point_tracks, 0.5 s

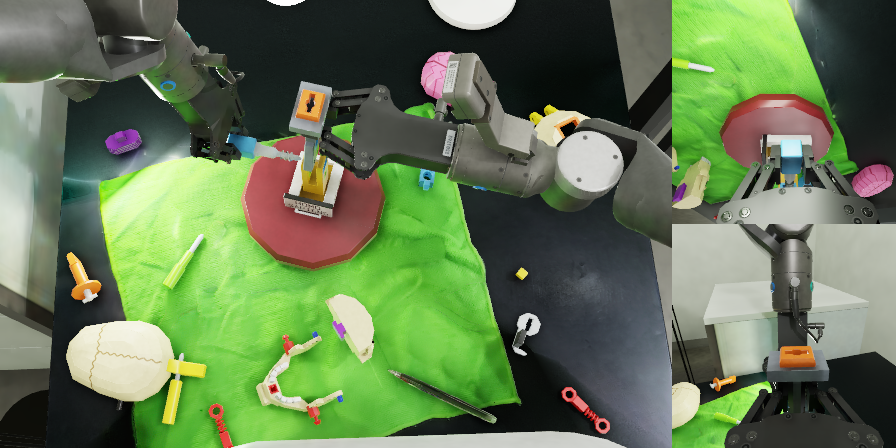R -22 -101 751, -97 -22 6, 23 -93 29, 16. L -112 -90 858, 25 35 90, 22 -93 30, 19. Camera 891, 0 -31 -95
0: (434.6, 145.6, 0.743)
1: (308.3, 135.7, 0.745)
2: (317.1, 102.7, 0.756)
10: (189.0, 87.8, 0.750)
11: (239.4, 127.4, 0.864)
12: (230.3, 158.8, 0.853)

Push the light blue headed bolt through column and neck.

0: (434.6, 145.7, 0.743)
1: (310.3, 128.3, 0.748)
2: (315.2, 109.9, 0.753)
10: (193.3, 87.3, 0.750)
11: (240.2, 134.2, 0.862)
12: (235.3, 150.4, 0.856)
